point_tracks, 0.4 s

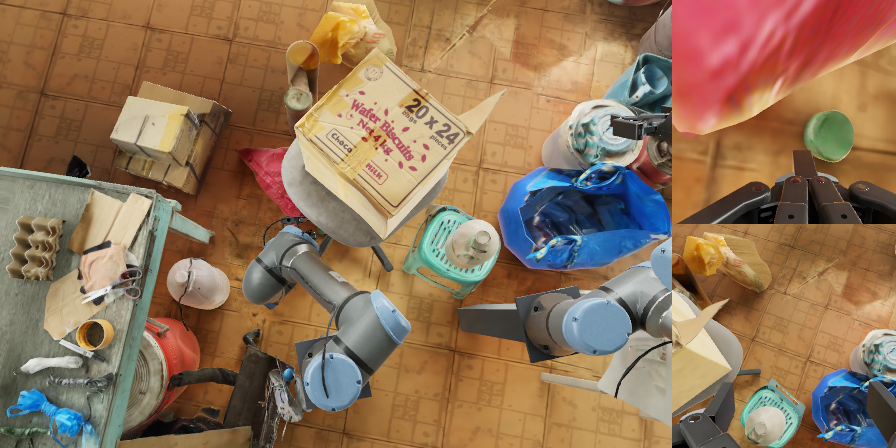R 534 -192 902, -9 -34 94, 98 -18 3, 87. L -107 35 2073, 37 -19 91, 92 -3 -38, 0. Camera 2105, 0 -16 -99
0: (686.8, 126.4, 0.789)
1: (607.6, 121.2, 0.900)
2: (665.7, 110.5, 0.904)
10: (296.9, 239.0, 1.964)
11: (312.0, 232.6, 2.070)
12: (307.5, 232.7, 2.077)

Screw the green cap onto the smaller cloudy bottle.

10: (297.7, 239.1, 1.965)
11: (312.9, 232.6, 2.070)
12: (308.6, 232.9, 2.077)
